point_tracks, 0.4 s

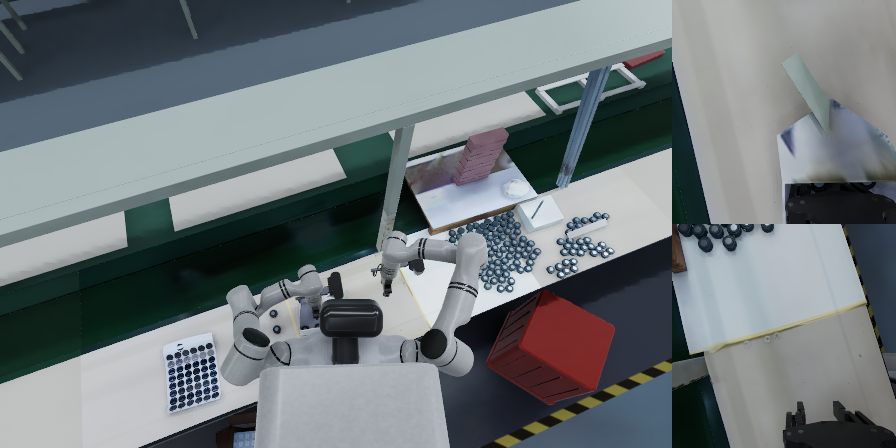R 173 224 1341, 1 51 86, 10 85 -51, 42. L -74 327 1420, 2 51 86, 14 85 -51, 31. Camera 1409, -2 -51 -86
0: (388.1, 273.7, 1.237)
1: (383.2, 279.0, 1.356)
2: (386.0, 295.5, 1.325)
10: (314.2, 300.1, 1.316)
11: (317.2, 317.4, 1.407)
12: (315.7, 304.2, 1.433)

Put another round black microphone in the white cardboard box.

0: (388.1, 273.7, 1.238)
1: (383.2, 278.9, 1.357)
2: (386.0, 295.6, 1.324)
10: (314.1, 300.2, 1.304)
11: (316.8, 314.8, 1.400)
12: (316.0, 307.2, 1.415)
